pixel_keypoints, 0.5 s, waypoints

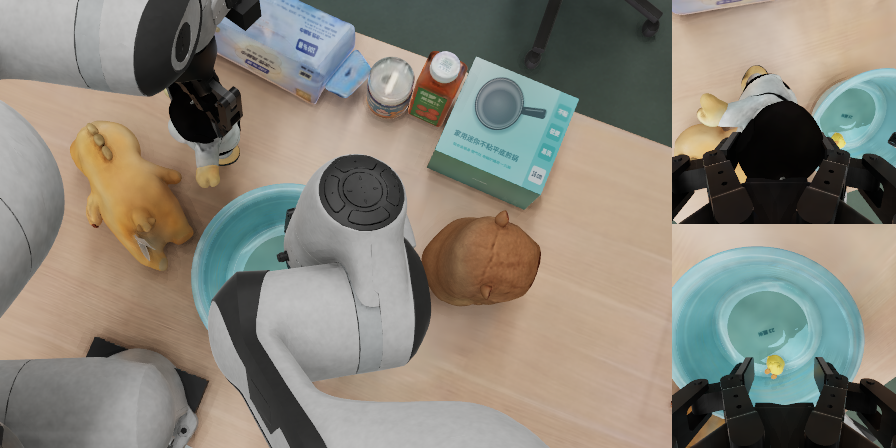R -37 67 864, -18 28 94, 33 92 -22, 55. L -162 -136 835, -1 38 92, 77 59 -24, 62. Camera 1008, 0 -19 -98

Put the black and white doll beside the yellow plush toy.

R444554549421551539444625544 L345219563382317563355296549
